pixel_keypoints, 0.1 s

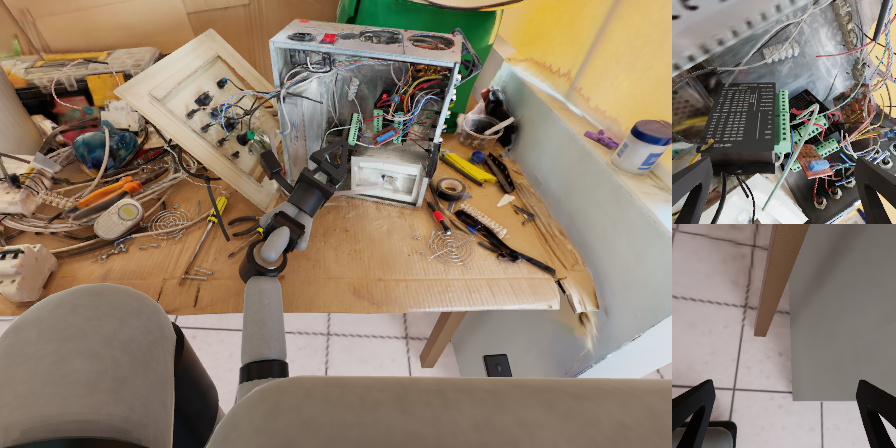R 325 345 709, 15 -7 99, 98 -14 -16, 89. L -1 -129 632, 49 -80 34, 27 -23 -94, 89. Base. Camera 497, 1 -68 -73

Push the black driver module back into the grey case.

L465477454508378448492418464 B500500500
